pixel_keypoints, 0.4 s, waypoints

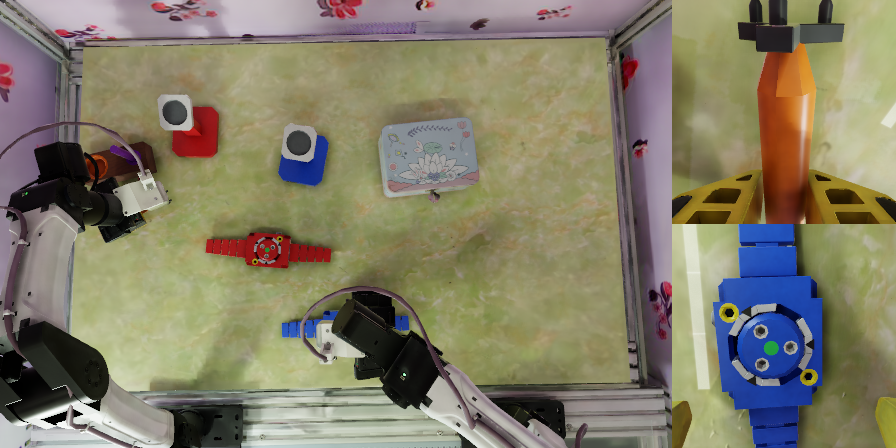R 46 192 787, -25 3 97, -4 -100 2, 92. L -396 -24 843, 7 1 100, 45 89 -4, 18. Camera 862, 0 -9 -100

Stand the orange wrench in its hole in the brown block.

R548676504528703503525608505 L268488511306505509302488510
